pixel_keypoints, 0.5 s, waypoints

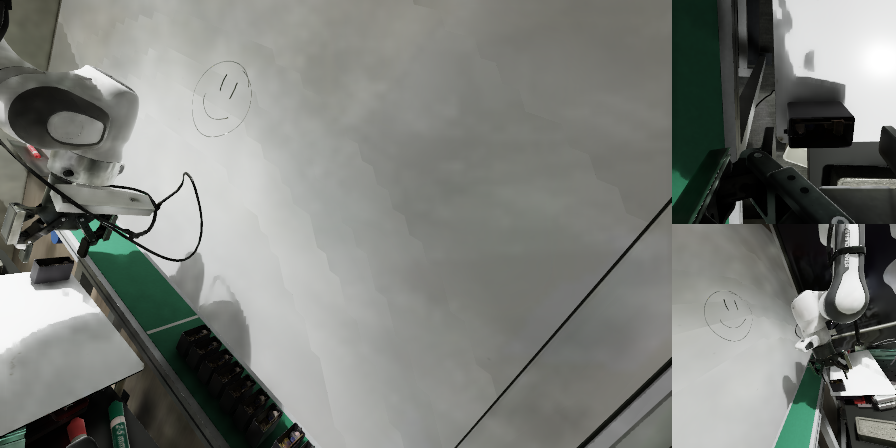R -527 61 506, -47 86 18, -39 -2 -92, 77. Camera 511, 45 -86 -23

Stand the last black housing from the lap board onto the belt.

R237464496251545494184552507
